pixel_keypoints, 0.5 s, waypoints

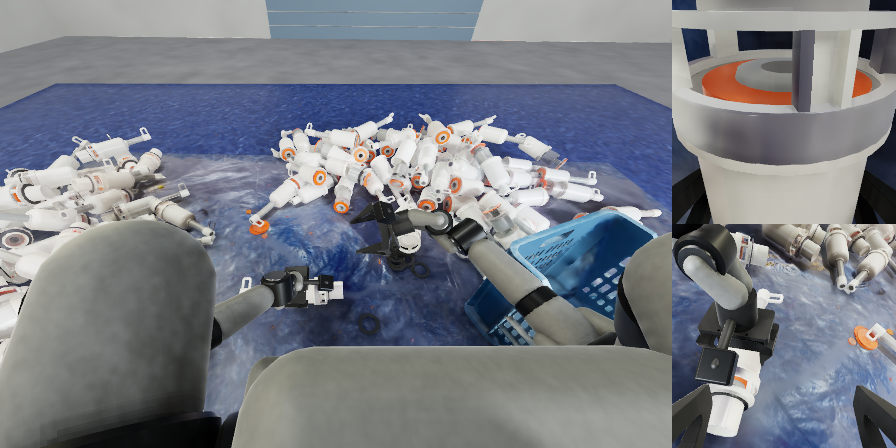R 54 30 631, -91 29 30, -16 -90 40, 76. L -108 209 790, 9 45 89, 1 89 -46, 71. Base. Camera 761, 0 -69 -72

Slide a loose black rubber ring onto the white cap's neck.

R569497500525547498518490503 L457586508465615518465587497 B500500500
